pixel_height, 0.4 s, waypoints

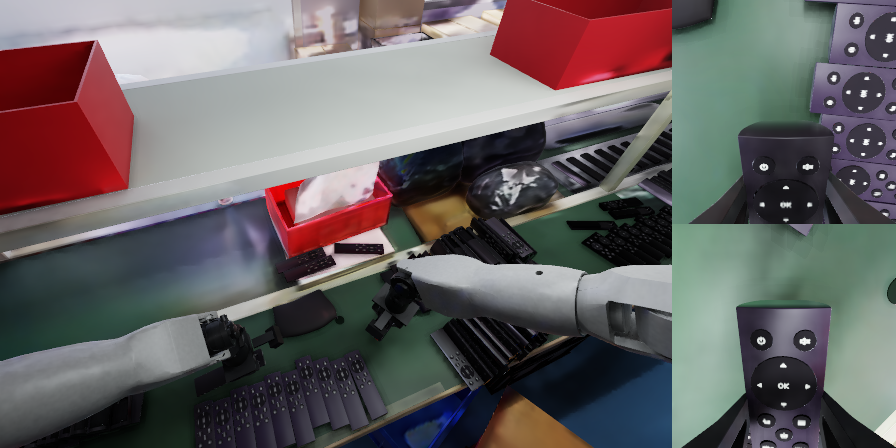R 143 823 428, -11 99 7, -78 -13 61, 41. L -210 819 304, 9 99 12, 40 8 -91, 42. Base. Camera 906, 0 73 69, 100 0 0

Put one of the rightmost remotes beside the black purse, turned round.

R387312083499467494459 L264353094505528504458 B500500500
